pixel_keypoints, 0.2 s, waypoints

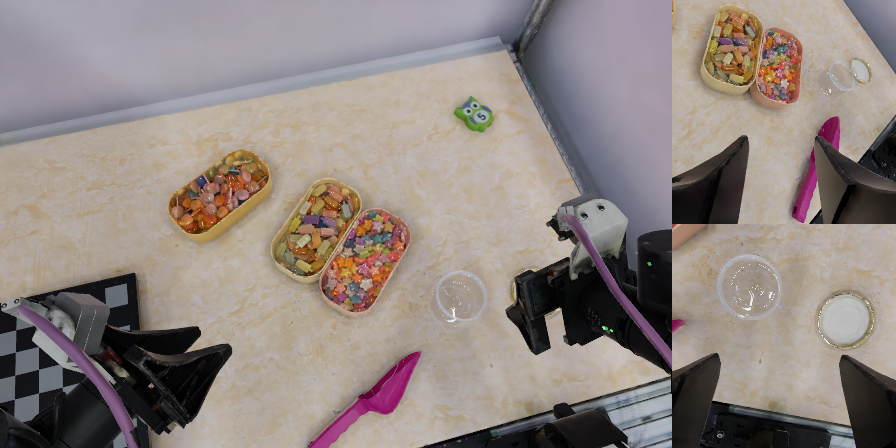R 265 92 550, -27 -24 93, 91 -38 16, 86. L -145 127 462, 55 -61 58, 81 19 -56, 48. Camera 740, 1 -37 -93

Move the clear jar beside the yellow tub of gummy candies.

L336773560437661577406635546
